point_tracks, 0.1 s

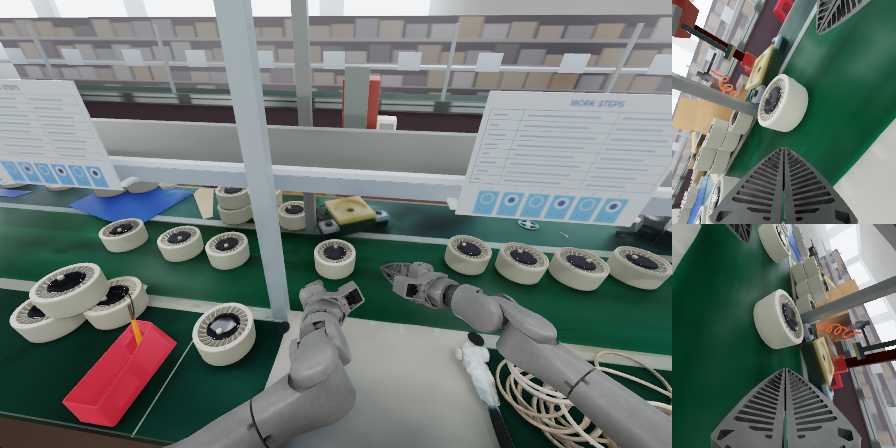R 150 137 821, -45 -11 89, 13 -99 -5, 0. L -44 173 759, -7 -8 99, 45 89 10, 0. Base. Camera 649, 1 -84 -55
0: (413.5, 280.5, 0.715)
1: (385.1, 272.3, 0.822)
2: (386.0, 265.8, 0.821)
10: (320.8, 301.3, 0.640)
11: (321.9, 289.0, 0.760)
12: (318.6, 282.8, 0.758)
base: (0.000, 0.000, 0.000)

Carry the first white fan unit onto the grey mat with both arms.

0: (403.5, 274.3, 0.757)
1: (377.2, 269.5, 0.863)
2: (376.9, 263.3, 0.861)
10: (319.9, 295.4, 0.683)
11: (319.6, 284.8, 0.803)
12: (317.7, 278.5, 0.801)
